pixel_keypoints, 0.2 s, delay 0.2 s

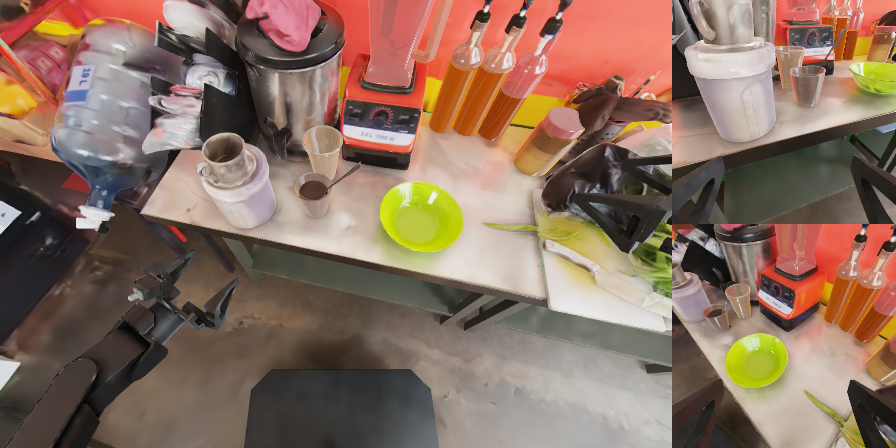R 346 -51 376, -49 -44 75, 84 -46 28, 99. L -224 83 540, 52 -66 54, 85 46 -25, 99. Base. Camera 594, 1 -50 -86

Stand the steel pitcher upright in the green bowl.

R890502500744470499799411500 L321652500401592502354545499 B520504506
